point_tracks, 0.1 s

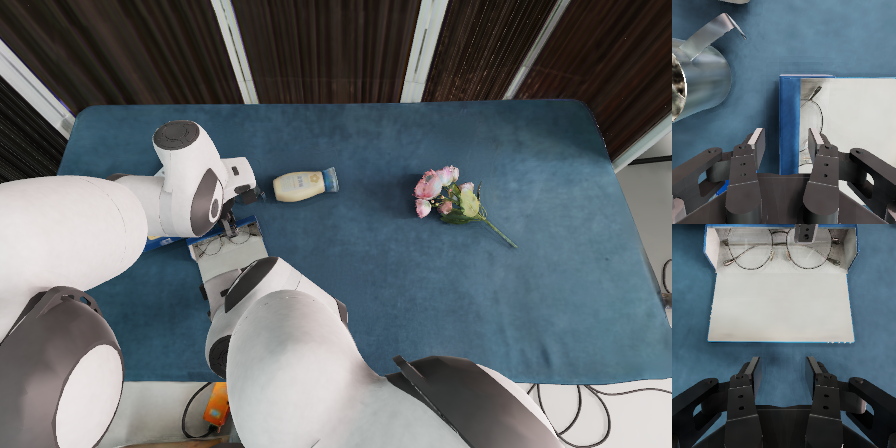R -199 153 845, -19 -8 98, 92 -36 15, 40. L -242 -2 895, 0 41 91, 39 84 -38, 40. Camera 867, 0 -40 -92
0: (241.5, 311.5, 0.727)
1: (230.6, 300.1, 0.840)
2: (257.1, 289.5, 0.849)
10: (215.3, 198.3, 0.785)
11: (233.9, 234.2, 0.883)
12: (226.5, 212.3, 0.906)

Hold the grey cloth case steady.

0: (241.4, 311.7, 0.727)
1: (230.6, 300.2, 0.840)
2: (257.0, 289.6, 0.849)
10: (215.6, 199.8, 0.785)
11: (234.3, 235.0, 0.883)
12: (226.9, 213.1, 0.906)
